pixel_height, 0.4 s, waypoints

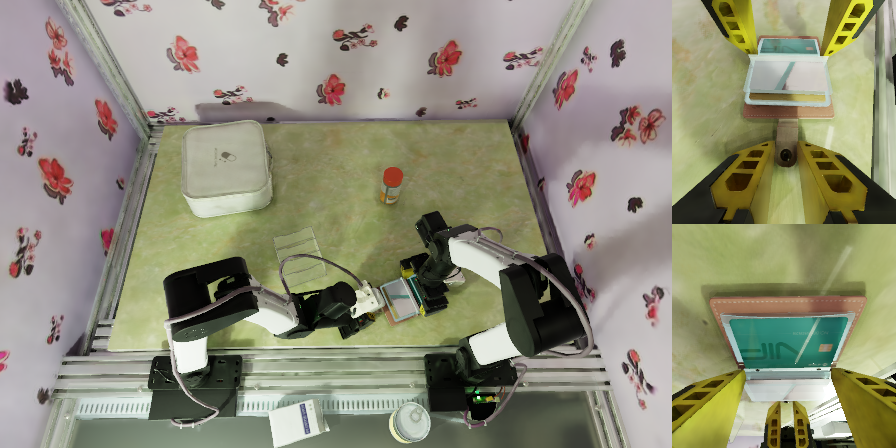R 197 946 354, -23 97 -9, 35 0 -94, 84. L 81 960 311, 70 65 28, 37 0 -93, 20. Camera 972, 0 87 50, 100 0 0

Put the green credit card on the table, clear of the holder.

R416292028500500499498 L367310012500500500495
